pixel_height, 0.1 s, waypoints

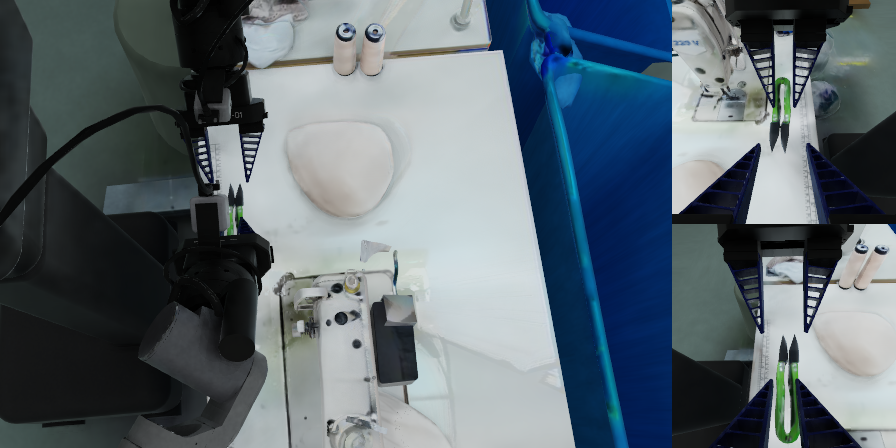R -145 894 266, -7 64 77, 100 -1 9, 24. L -150 885 330, 8 57 -82, -100 0 -9, 48. Camera 1057, 0 96 28, 100 0 0

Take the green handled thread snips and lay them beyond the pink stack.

R232223163500501501476 L231182168500500500498
